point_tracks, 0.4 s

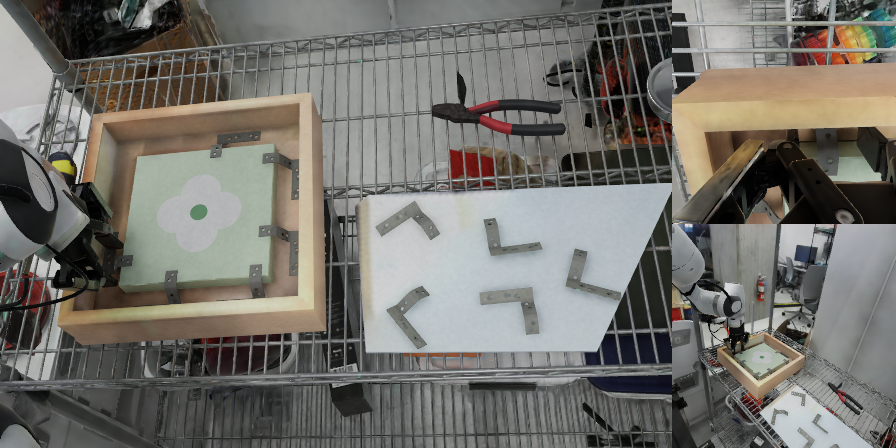R -294 51 964, 23 45 86, 0 -89 46, 50. Camera 866, -16 -45 -88
0: (59.1, 221.3, 0.861)
1: (106.4, 287.8, 0.948)
2: (113.9, 239.2, 0.980)

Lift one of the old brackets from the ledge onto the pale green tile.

0: (58.6, 221.9, 0.860)
1: (106.2, 287.0, 0.948)
2: (113.4, 241.0, 0.978)
